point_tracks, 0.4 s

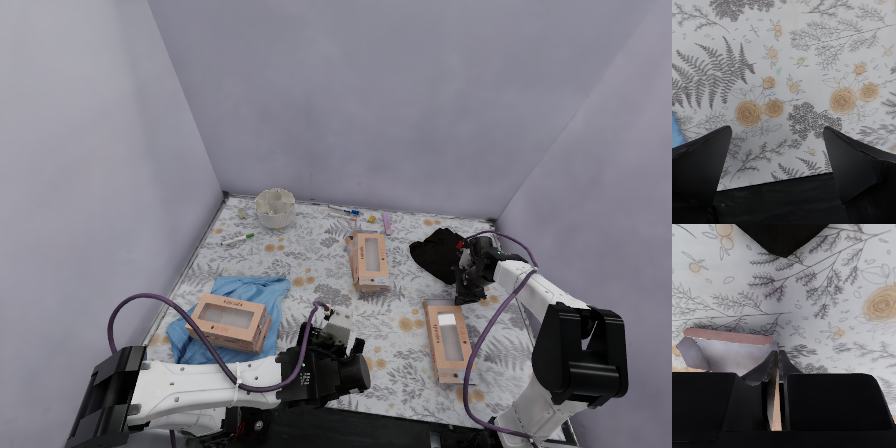R 376 236 823, -2 45 89, 99 10 -3, 2. L -15 314 652, 16 -5 99, 96 23 -14, 88. Camera 805, 3 -66 -75
0: (477.0, 291.7, 0.715)
1: (454.2, 299.9, 0.823)
2: (461.3, 300.7, 0.822)
10: (319.0, 383.9, 0.533)
11: (351.4, 359.0, 0.644)
12: (309.1, 345.7, 0.659)

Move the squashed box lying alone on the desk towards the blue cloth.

0: (482.8, 279.4, 0.670)
1: (459.0, 288.1, 0.780)
2: (465.9, 288.9, 0.779)
10: (319.0, 383.9, 0.533)
11: (351.5, 358.9, 0.644)
12: (309.2, 345.7, 0.659)
